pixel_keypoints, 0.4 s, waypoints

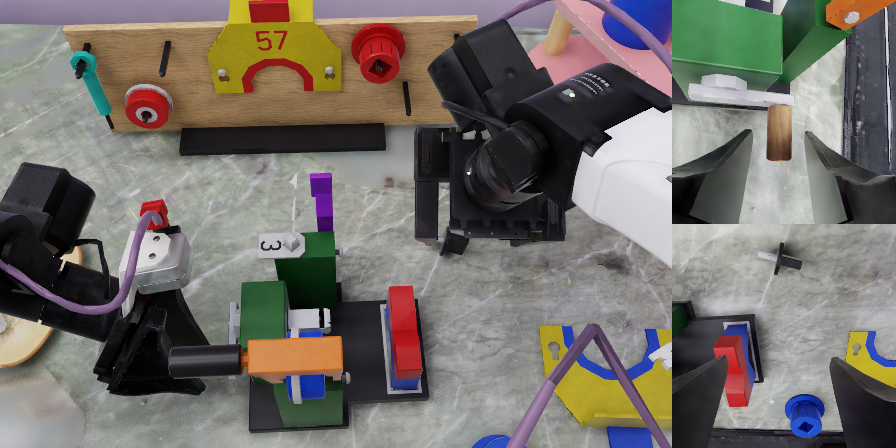R 136 7 640, 0 11 99, 100 2 0, 81. L -134 133 618, 87 35 34, 4 64 -77, 44. Camera 706, -1 -51 -86

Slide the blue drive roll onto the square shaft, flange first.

R691560476601612469710623467 L236650500357744503365670497
